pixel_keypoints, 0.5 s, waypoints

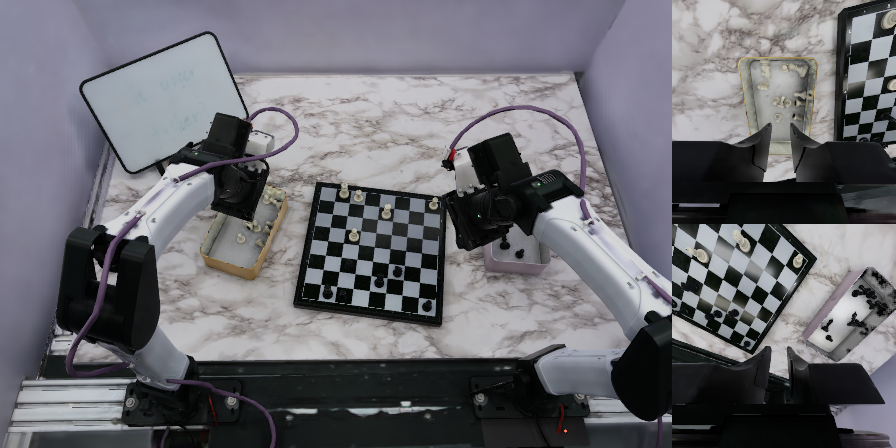R 234 22 920, -20 11 97, 89 -40 22, 28. L -177 -24 997, 12 9 99, 95 29 -15, 31. Camera 953, 1 -48 -88

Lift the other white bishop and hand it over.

R664508500620525501640511499 L394456496429466497401471497
